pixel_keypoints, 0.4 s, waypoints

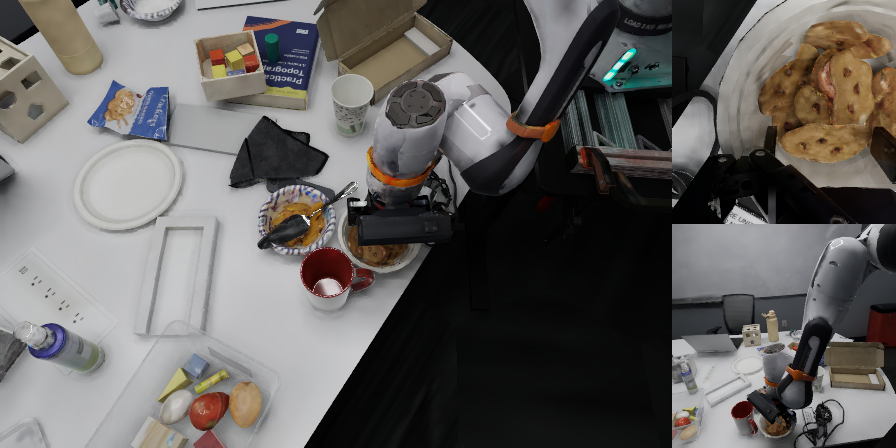R 87 8 836, -1 44 90, -100 3 -3, 71. Camera 785, 1 -46 -89

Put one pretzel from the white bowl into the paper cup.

R549466510566513508516515507
